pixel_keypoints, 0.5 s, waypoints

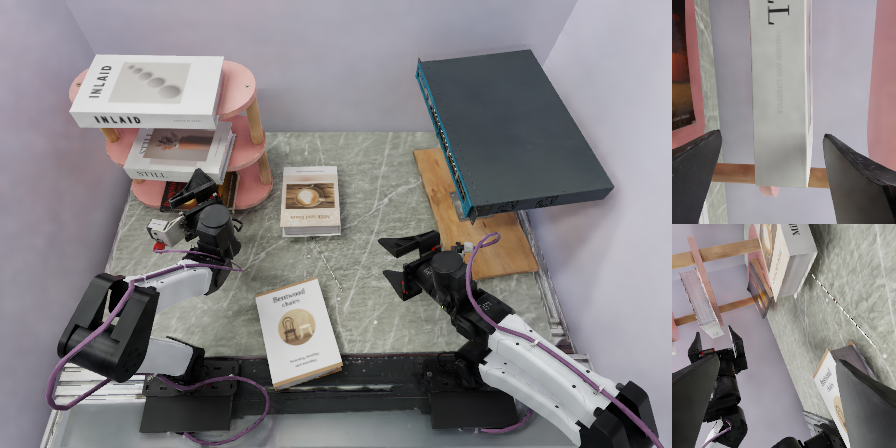R 117 74 898, -42 -46 78, 18 80 57, 88. L -309 -84 927, -62 -64 46, 4 -61 -79, 78. Camera 966, 2 -52 -85

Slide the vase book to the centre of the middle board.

R584596500550523502555574498 L391492490359418484370463493
